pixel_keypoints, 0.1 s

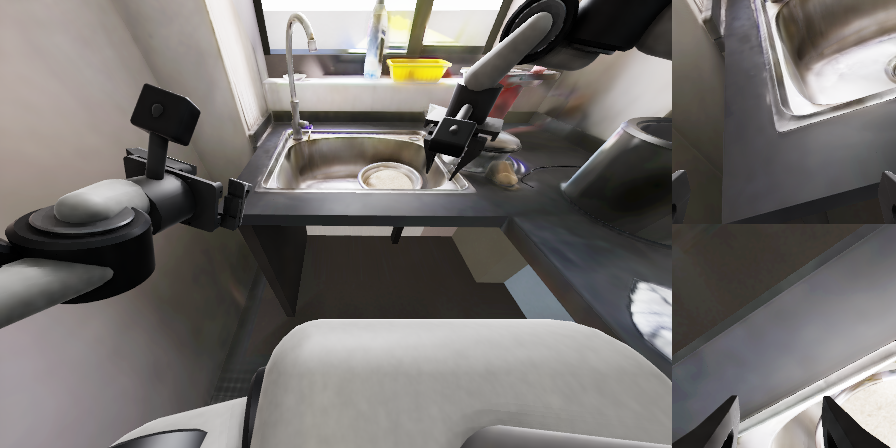R 200 -102 358, 0 69 72, -82 -42 40, 39. L -187 -69 302, 6 -42 91, 95 31 8, 89. Base. Camera 282, 0 -70 -72

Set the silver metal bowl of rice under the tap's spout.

R637310500623429497588413503 B510500499
